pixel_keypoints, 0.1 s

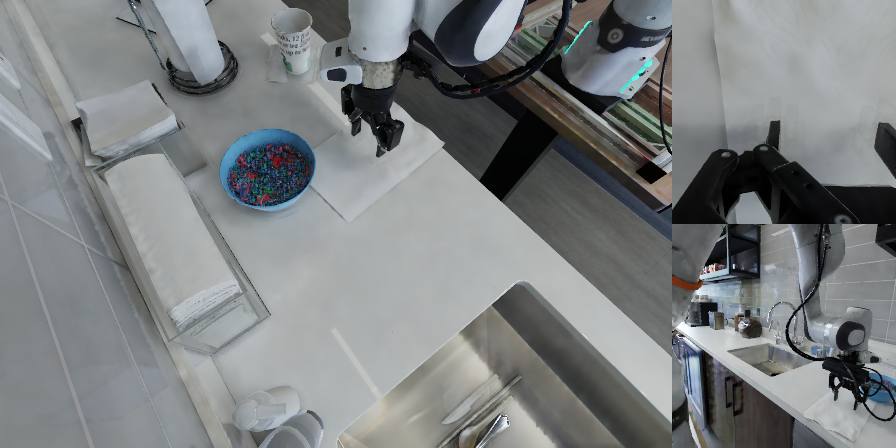R 65 -167 687, 1 45 89, 65 68 -35, 70. Camera 739, 0 -45 -90

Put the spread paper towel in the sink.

R535321518516369513544405519
